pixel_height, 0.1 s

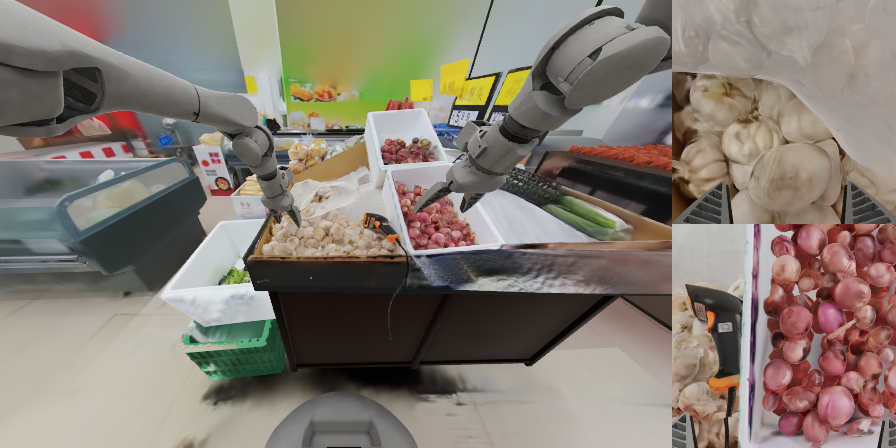R 287 241 459, -2 86 51, 100 0 4, 119. L -181 388 623, 5 92 39, 96 6 -26, 74. Base. Camera 474, 0 54 84, 100 0 0

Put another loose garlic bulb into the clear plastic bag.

R440209233500500500500 L290224078500500500502 B500500500
